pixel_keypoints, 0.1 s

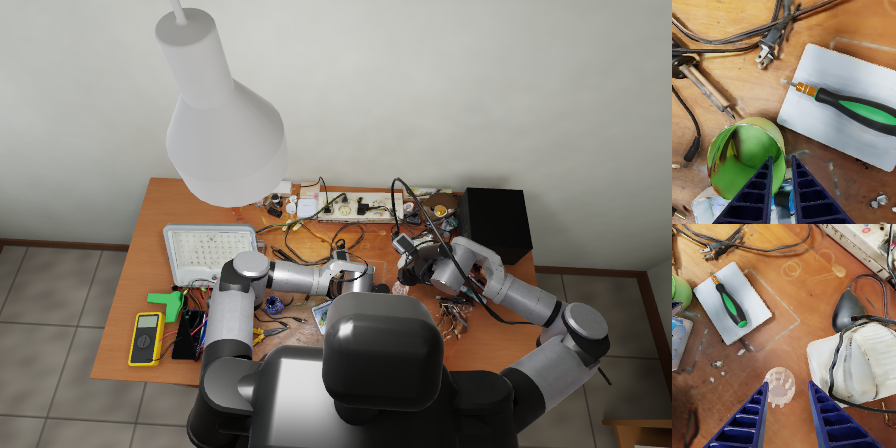R 198 130 1172, -30 9 95, 74 -60 30, 35. L 11 198 1241, -15 11 98, 98 -9 16, 17. Camera 1246, 0 -44 -90

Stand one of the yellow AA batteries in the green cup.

R589567500560576499575557501 L510598500510595501496597499
